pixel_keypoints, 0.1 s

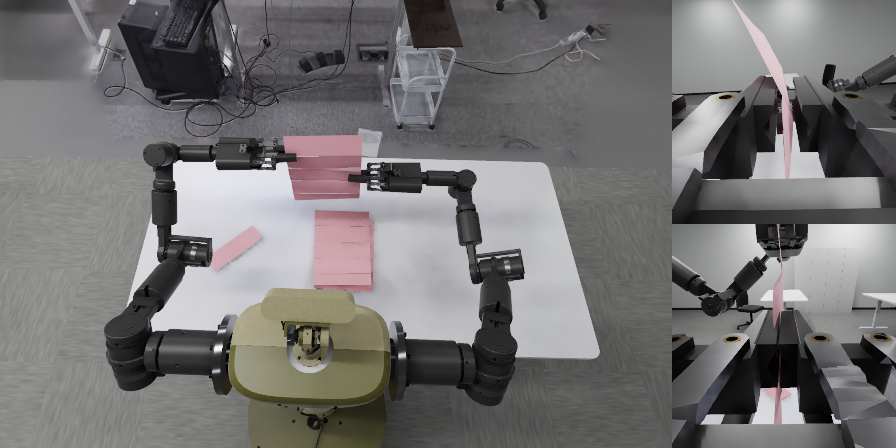R 51 -142 1185, -100 -2 -2, 1 -89 45, 1. L -121 -192 1089, 100 1 -3, -2 90 -43, 11. Camera 1379, 2 -46 -89

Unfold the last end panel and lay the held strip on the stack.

R558428497517429499517424495 L412394495456400497455390492
